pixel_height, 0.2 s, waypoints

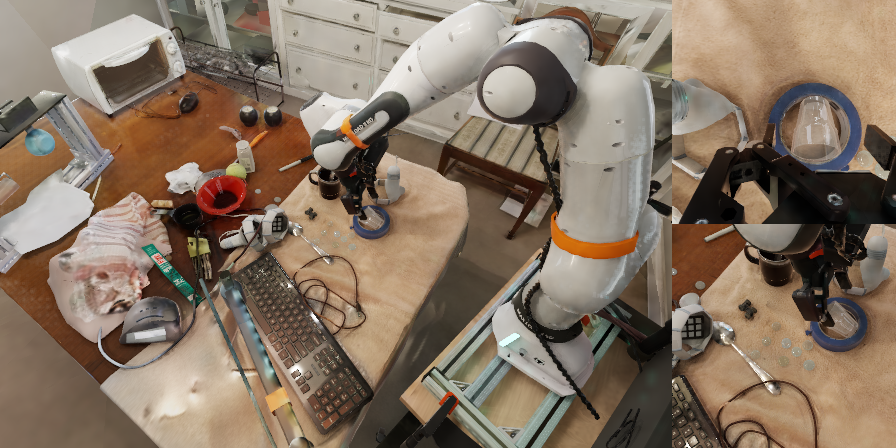R 96 814 675, 45 87 -21, -42 0 -91, 80. Camera 888, 0 80 61, 100 0 0

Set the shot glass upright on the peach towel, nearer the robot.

R366212056501503500501
